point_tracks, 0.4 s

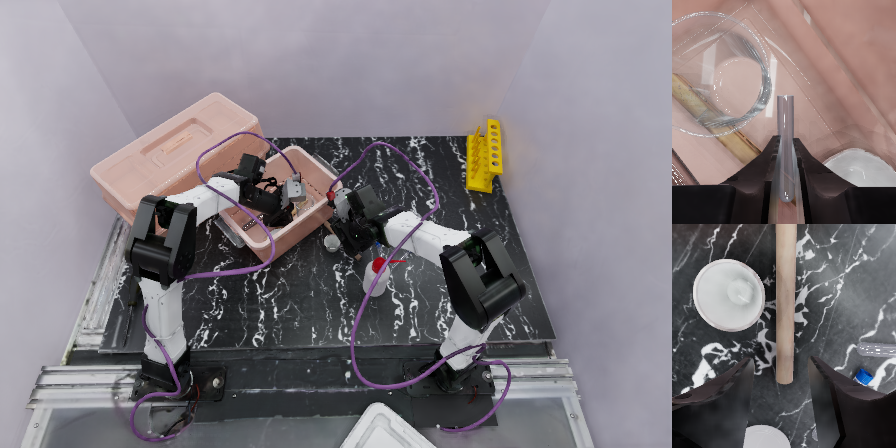R 44 56 979, -36 12 93, 77 -53 36, 41. L -127 -8 1028, 73 29 62, 13 83 -54, 10. Camera 897, 2 -54 -84
0: (372.5, 241.4, 0.867)
1: (343.8, 251.1, 0.968)
2: (361.0, 238.5, 0.990)
10: (254.0, 207.8, 0.953)
11: (291.3, 225.8, 1.020)
12: (290.6, 216.8, 1.036)

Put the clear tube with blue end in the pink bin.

0: (373.5, 247.3, 0.884)
1: (345.5, 256.8, 0.984)
2: (362.4, 244.2, 1.006)
10: (251.5, 205.4, 0.941)
11: (289.3, 225.6, 1.005)
12: (288.4, 213.0, 1.028)
